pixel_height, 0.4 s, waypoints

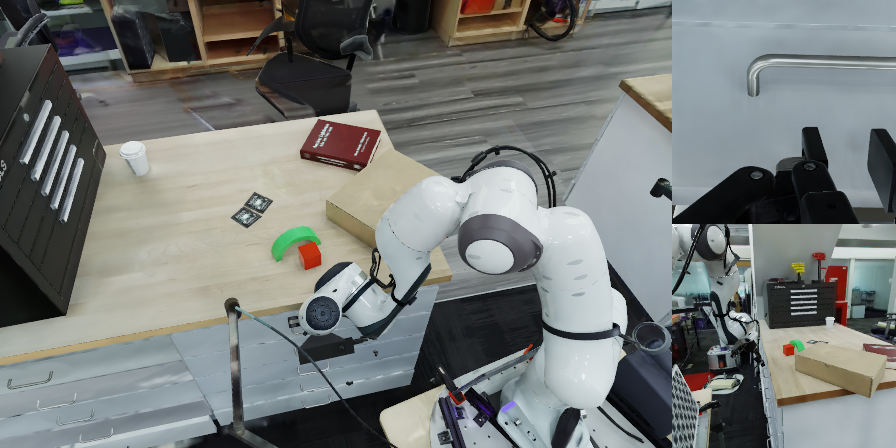R -67 1108 627, -11 88 46, -97 -1 -22, 26. Camera 1057, 0 75 66, 100 0 0

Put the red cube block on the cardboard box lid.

R317292067483492493540
